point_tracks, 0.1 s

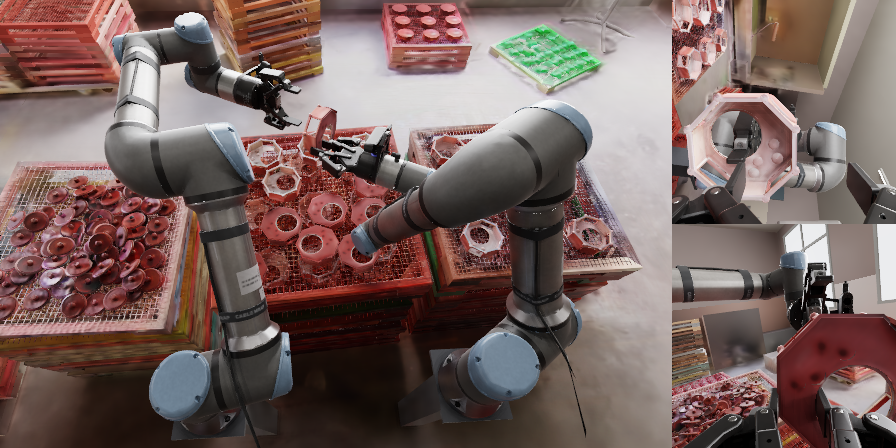R -44 -192 913, -90 -36 23, 42 -68 60, 34. L -87 -284 898, 91 36 -23, 5 -63 -78, 87. Camera 954, 0 -53 -85
0: (362.6, 162.6, 0.885)
1: (313.3, 153.5, 0.897)
2: (323.2, 141.4, 0.929)
10: (258.6, 94.8, 0.926)
11: (300.0, 88.3, 0.857)
12: (301.0, 126.5, 0.940)

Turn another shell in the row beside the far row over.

0: (362.7, 163.8, 0.886)
1: (316.6, 150.3, 0.907)
2: (320.3, 145.6, 0.919)
10: (260.2, 95.0, 0.924)
11: (301.9, 88.6, 0.856)
12: (302.5, 127.0, 0.939)
